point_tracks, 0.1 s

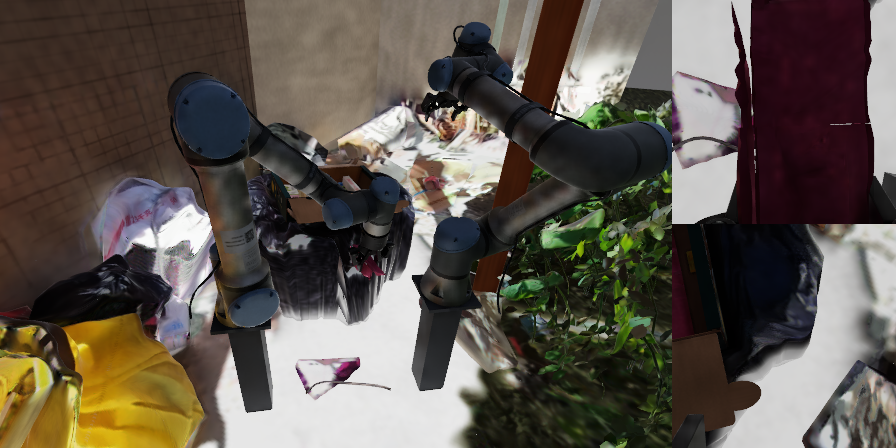R 347 -351 1224, -7 49 87, 99 -5 11, 88. L 97 129 1115, -8 70 71, 94 -18 29, 48. Camera 1192, 0 -86 -52
0: (451.5, 91.0, 1.120)
1: (423.6, 120.1, 1.218)
2: (454.2, 119.6, 1.230)
10: (373.6, 239.7, 1.030)
11: (377.4, 263.5, 1.125)
12: (357.3, 268.3, 1.105)

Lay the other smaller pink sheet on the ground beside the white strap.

10: (374.1, 267.2, 1.030)
11: (377.8, 288.7, 1.125)
12: (357.5, 293.9, 1.105)
